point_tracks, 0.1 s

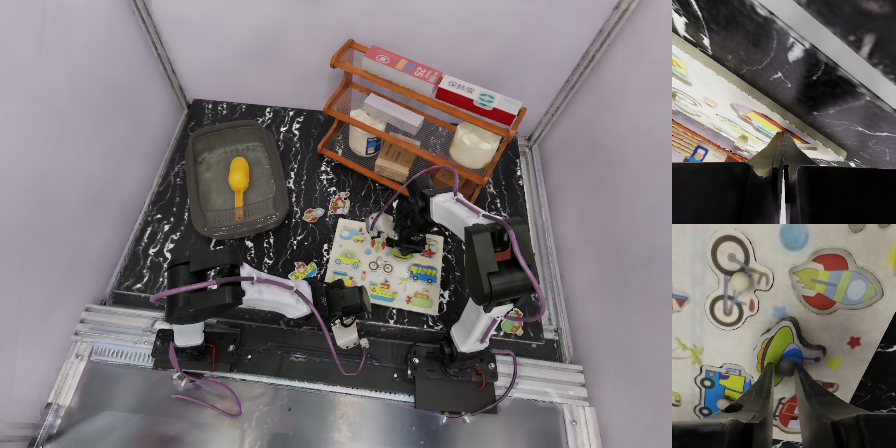R 180 68 1037, -40 47 79, -5 -87 49, 12. L 10 163 1005, 28 6 96, -86 47 22, 0. Camera 975, 1 -48 -88
0: (429.0, 228.8, 0.942)
1: (403.7, 254.6, 1.030)
2: (402.1, 243.8, 1.045)
10: (326.0, 291.6, 0.890)
11: (336.6, 288.1, 1.007)
12: (343.2, 284.8, 1.003)

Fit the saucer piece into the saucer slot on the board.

0: (428.3, 228.7, 0.946)
1: (403.4, 252.5, 1.037)
2: (402.4, 245.8, 1.047)
10: (321.1, 295.4, 0.903)
11: (329.9, 294.9, 1.020)
12: (336.6, 291.6, 1.017)
